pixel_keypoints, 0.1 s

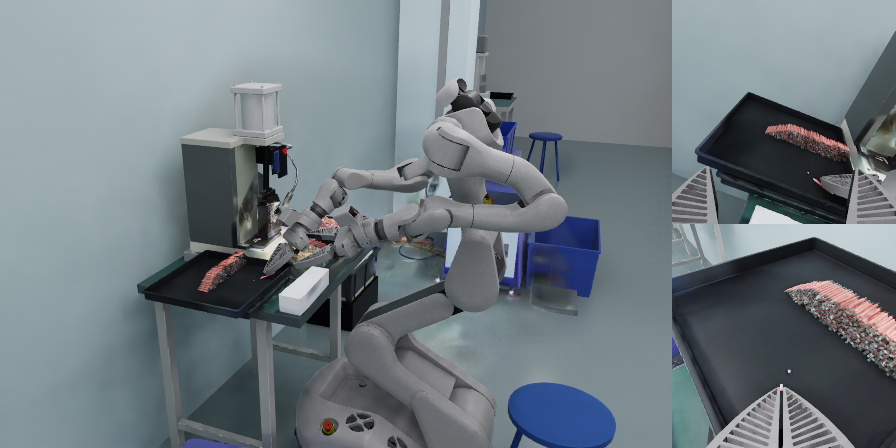R -220 152 1915, -63 76 -15, -54 -29 79, 0. L -90 73 1681, -86 23 46, 23 -62 75, 119. Camera 825, 0 -94 -34

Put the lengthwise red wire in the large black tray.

R457528500435573498431569502
